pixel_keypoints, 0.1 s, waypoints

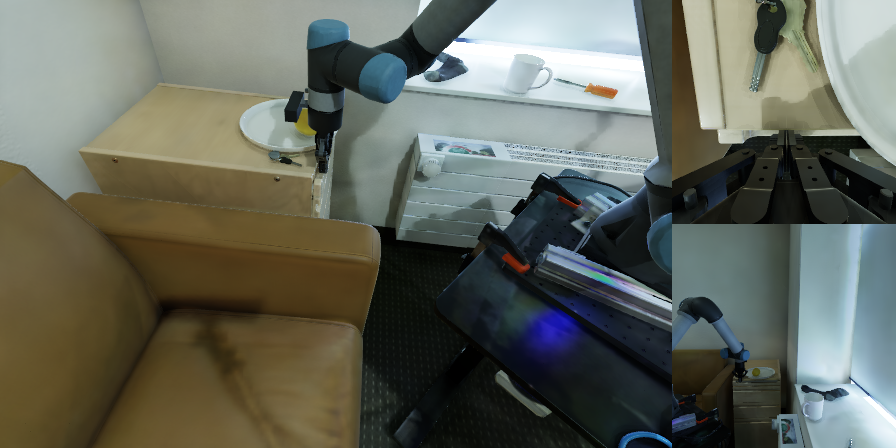R -30 -142 791, -6 69 72, 10 -71 70, 1. Camera 469, 6 -69 -72

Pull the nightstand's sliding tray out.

R489347504487417507488413501
